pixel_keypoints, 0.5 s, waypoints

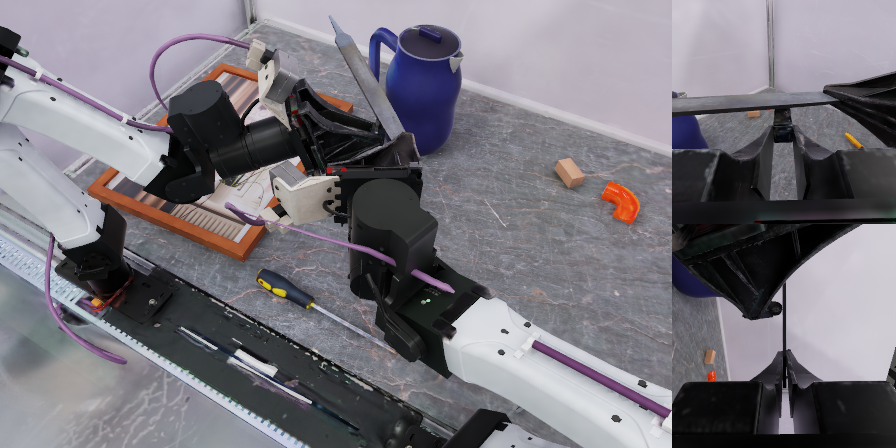R 75 -95 604, -1 -79 62, -1 -62 -79, 4. L 43 -118 655, 95 -29 -13, 14 75 -65, 19. Camera 716, 0 -62 -78

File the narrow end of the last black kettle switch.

R573499500562388497562370503 L441366541523316567518304547
